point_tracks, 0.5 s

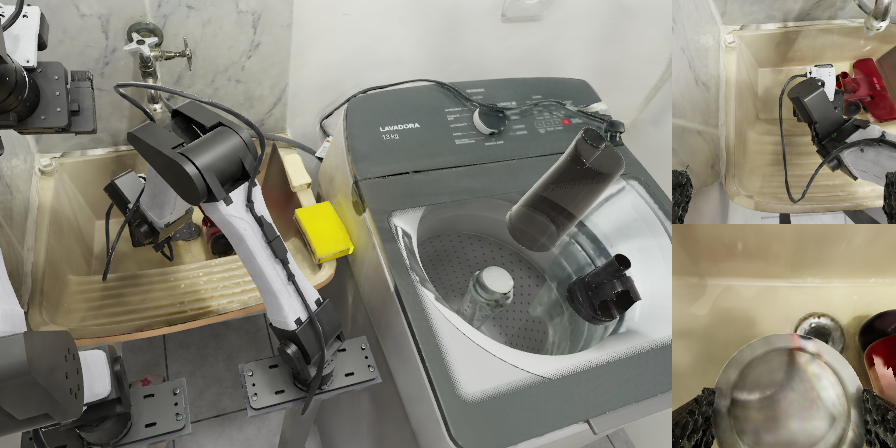R -357 3 987, -24 -1 97, 96 -16 23, 71. L -338 -120 541, -24 5 97, 97 -8 25, 94. Camera 921, 14 -62 -77
0: (157.7, 226.5, 0.871)
1: (142.0, 229.1, 0.976)
2: (187.7, 222.0, 0.998)
10: (-7.8, 84.0, 0.424)
11: (95.0, 118.0, 0.555)
12: (-16.7, 120.9, 0.526)

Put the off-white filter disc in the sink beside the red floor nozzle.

0: (151.0, 218.8, 0.881)
1: (141.7, 215.8, 0.987)
2: (167.3, 213.3, 1.002)
10: (-7.4, 84.0, 0.424)
11: (95.2, 118.1, 0.555)
12: (-16.6, 121.1, 0.527)
